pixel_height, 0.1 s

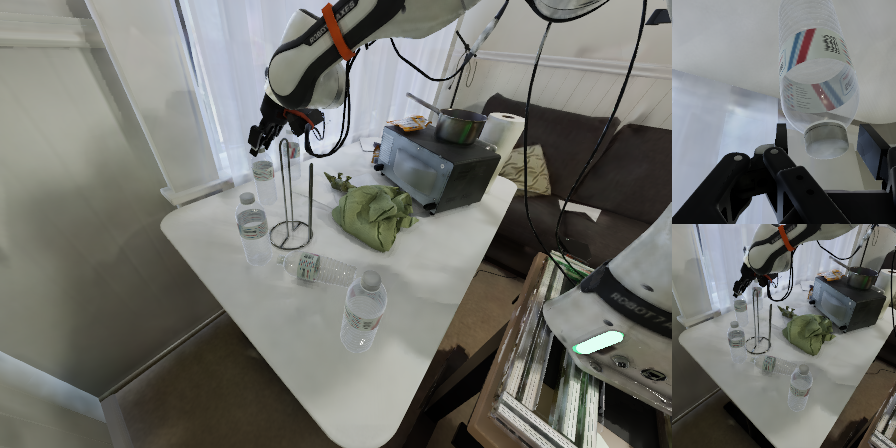R -207 271 658, -48 86 16, -33 0 -95, 55. Camera 457, 4 63 77, 100 -6 0

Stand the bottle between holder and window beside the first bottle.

R260149189500500500459
